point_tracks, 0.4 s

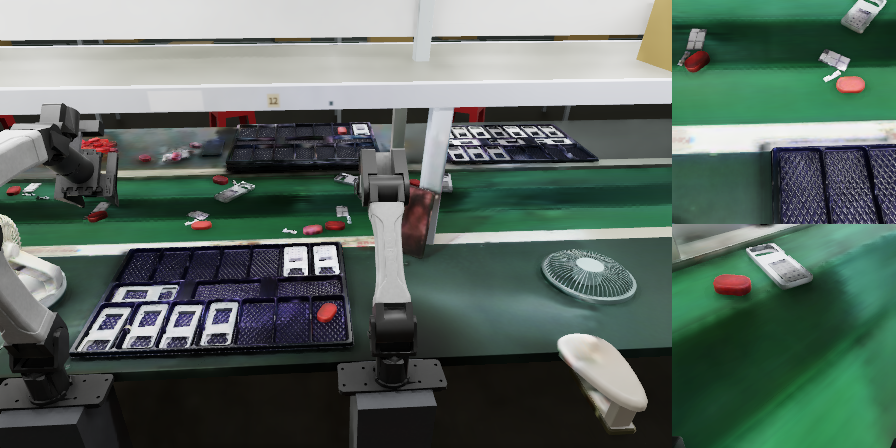R 177 -39 1408, 58 5 81, 77 29 -57, 38. L -528 -46 1048, -2 24 97, 100 -2 2, 73. Camera 677, 0 -88 -48
0: (374.7, 208.0, 1.311)
1: (387.2, 208.4, 1.425)
2: (403.5, 213.6, 1.392)
10: (70.0, 186.5, 0.931)
11: (119.8, 202.9, 1.049)
12: (77.5, 203.9, 1.047)

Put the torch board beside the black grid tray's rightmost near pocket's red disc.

0: (364.2, 205.2, 1.252)
1: (382.2, 204.5, 1.357)
2: (388.1, 206.8, 1.347)
10: (70.0, 186.5, 0.931)
11: (119.8, 203.0, 1.049)
12: (77.5, 203.9, 1.047)
